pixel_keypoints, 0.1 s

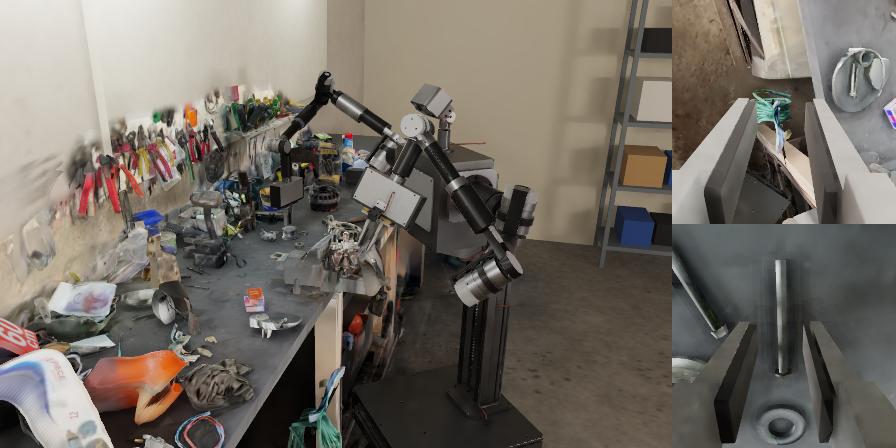R -183 -8 2265, 0 94 35, 53 -30 79, 18. L 69 45 1389, -43 87 23, -81 -48 32, 18. Camera 805, 0 -94 -34

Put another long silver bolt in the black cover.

R452452500449500498457495502 L552462501524525500534535502
